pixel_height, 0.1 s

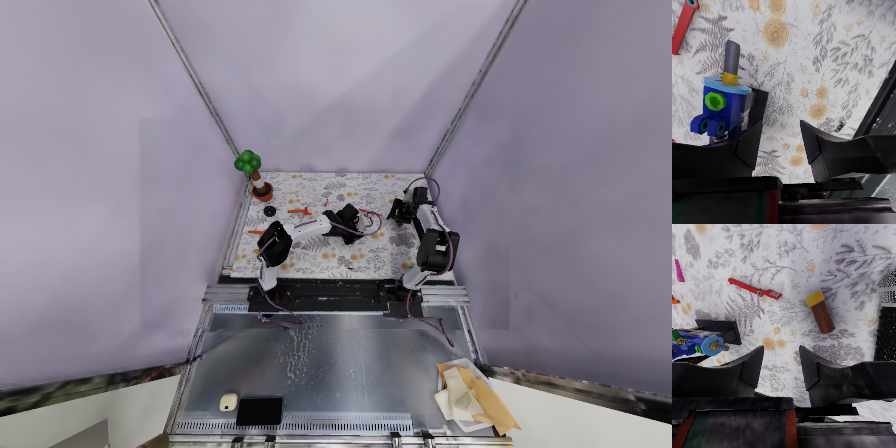R 300 874 536, -30 83 47, 92 38 -8, 60. L 77 892 442, 53 84 16, 28 0 -96, 60. Camera 972, 0 87 50, 100 0 0

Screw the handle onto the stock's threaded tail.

R397216099525481486499 L351236079500500500499
